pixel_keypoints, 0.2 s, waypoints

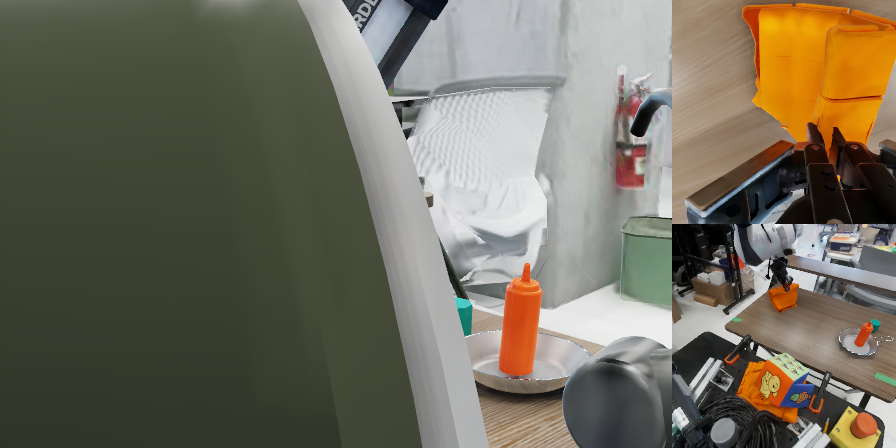R -154 115 812, -10 83 55, -97 5 -26, 9. Camera 370, 0 -97 -23

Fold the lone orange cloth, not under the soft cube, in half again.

R311533501327709502301712506
